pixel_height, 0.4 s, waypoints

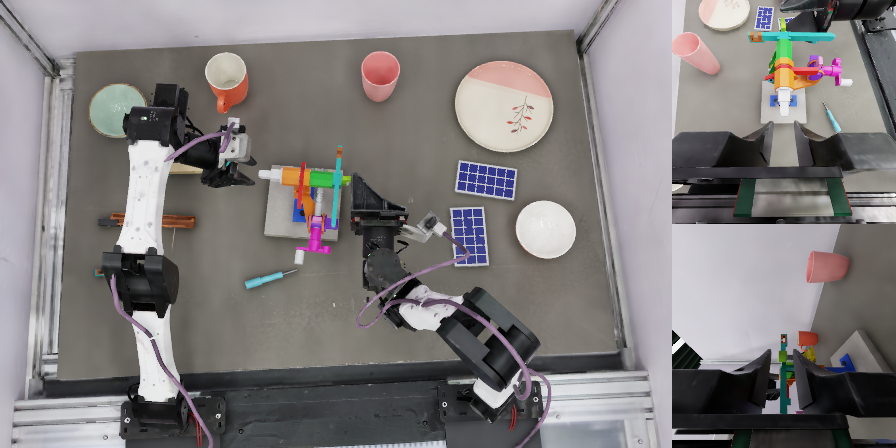R 39 1256 414, 2 0 100, 0 100 0, 33. L -162 1254 436, 86 50 -7, -7 -1 -100, 32. Camera 1441, 0 97 26, 100 0 0

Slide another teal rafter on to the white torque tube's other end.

R359200186499501499501 L240184166473482522501
